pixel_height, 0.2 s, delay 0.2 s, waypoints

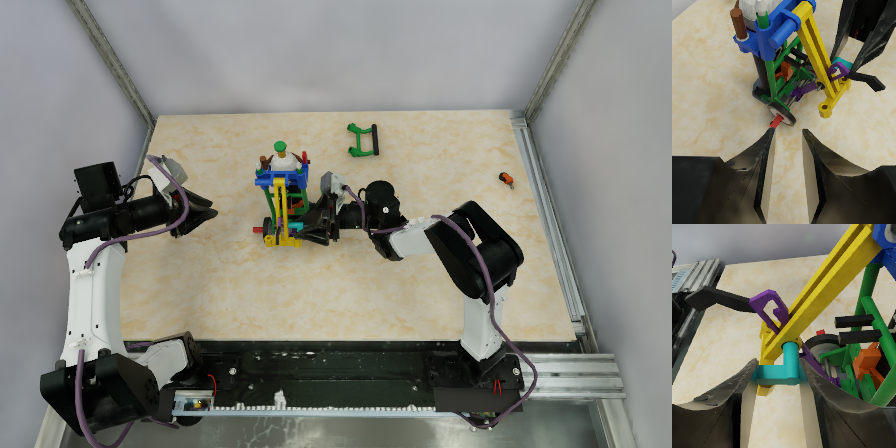R -112 795 443, -100 -2 0, 0 12 99, 32. L -280 688 433, 77 34 53, 57 1 -82, 23. Camera 946, -3 87 49, 100 4 0

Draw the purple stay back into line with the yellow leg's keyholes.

R302229172489496501487 L210208257499500500499
